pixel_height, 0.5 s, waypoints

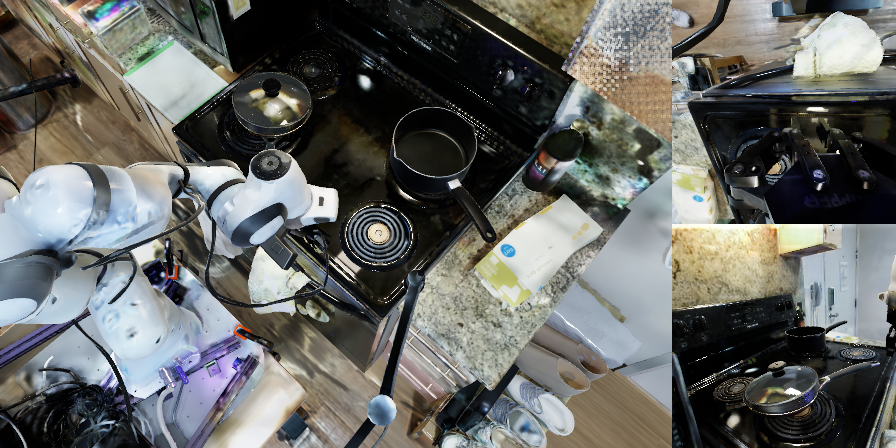R -50 1066 444, 18 98 -1, -67 13 73, 29. Camera 1190, 0 91 42, 100 0 0

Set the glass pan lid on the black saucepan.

R296181168508507507501
